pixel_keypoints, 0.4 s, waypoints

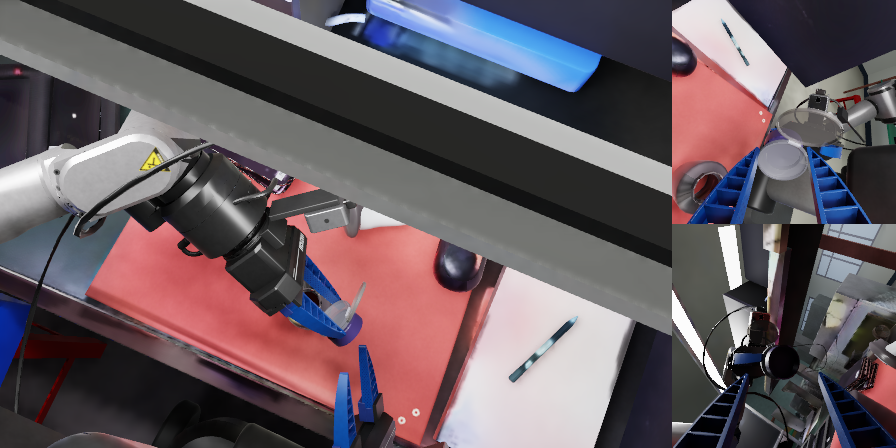R 18 168 803, -11 -97 -22, 31 -25 92, 70. L -4 104 784, 65 66 39, 0 51 -86, 47. Camera 1045, 0 -22 -97

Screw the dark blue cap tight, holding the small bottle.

R531855536471737601537700559 L439552483481666554494596517
